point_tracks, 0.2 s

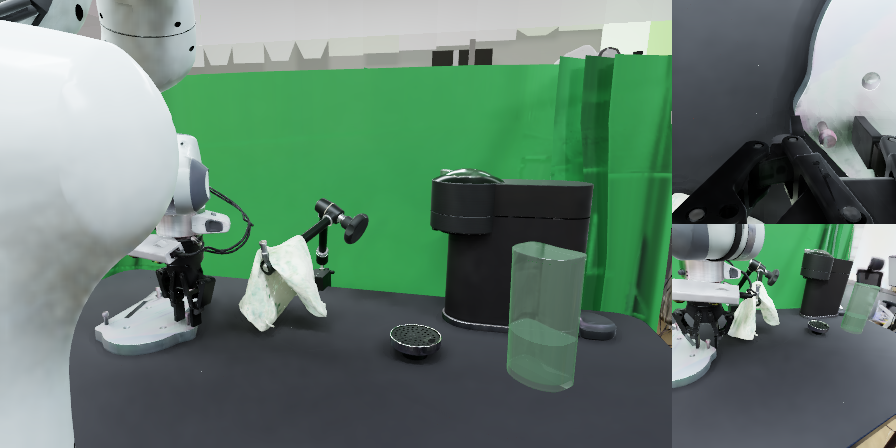R -287 181 864, 0 98 21, -86 -11 50, 37. Camera 388, 0 -98 -20
0: (183.1, 257.7, 0.839)
1: (197.8, 320.7, 0.849)
2: (177.3, 314.4, 0.878)

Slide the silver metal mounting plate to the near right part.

0: (183.1, 256.9, 0.837)
1: (198.0, 320.1, 0.847)
2: (177.1, 313.8, 0.876)
